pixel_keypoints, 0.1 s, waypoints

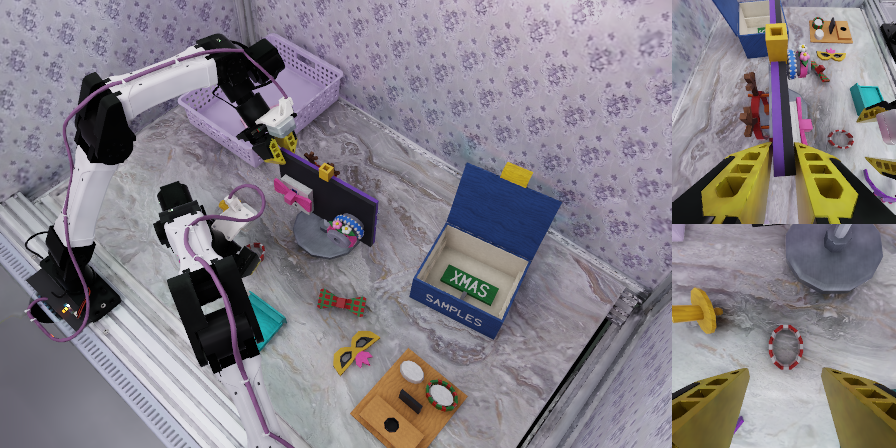R -200 56 1173, 35 18 92, 75 53 -39, 70. L -103 -137 1162, 53 79 32, -65 62 -44, 18. Camera 1057, -1 -57 -82

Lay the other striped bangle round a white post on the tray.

R377526512393520512425559511 L415324499444406501455392499
